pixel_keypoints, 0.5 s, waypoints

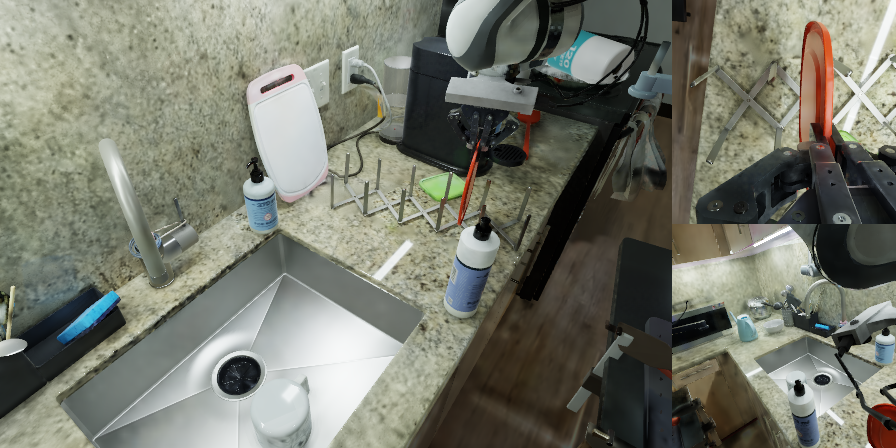R 276 -137 831, 5 75 66, -91 -24 33, 6. Camera 795, 0 -76 -65

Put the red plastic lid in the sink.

R631377296614472326603464326
